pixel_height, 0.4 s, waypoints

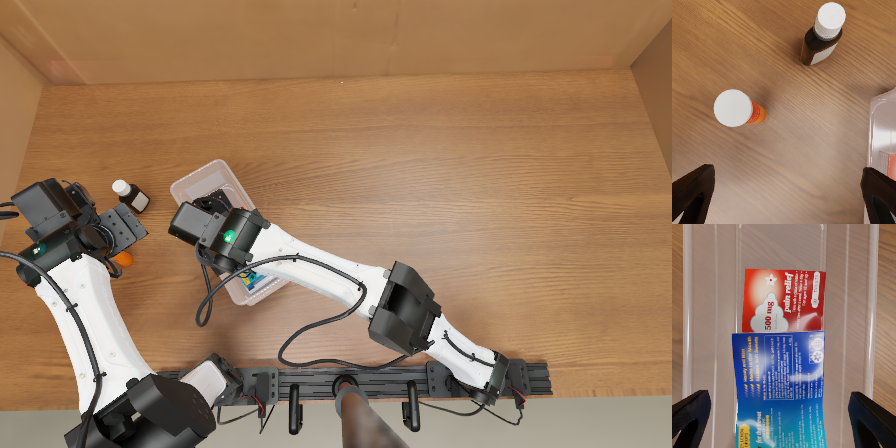R -199 769 241, -22 92 32, 82 0 57, 82. L -414 705 229, -29 88 37, 79 1 61, 85. Camera 900, -1 94 34, 100 1 0

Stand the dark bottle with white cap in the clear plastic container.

R273238167502508497499 L107192172486508490491
